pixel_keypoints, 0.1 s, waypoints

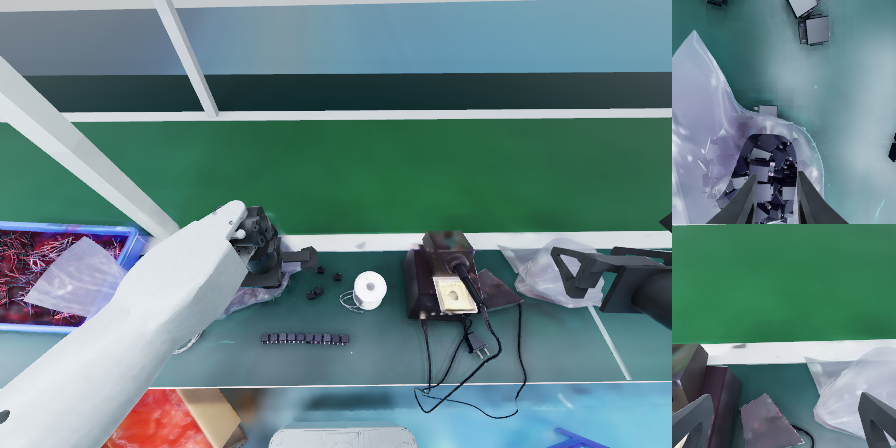R 382 46 384, 1 -39 92, 100 2 0, 89. L -141 119 562, 0 55 83, 5 83 -55, 24. Camera 605, 0 -54 -84

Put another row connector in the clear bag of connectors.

R849629500713544499787545499 L445563401455616416456580425
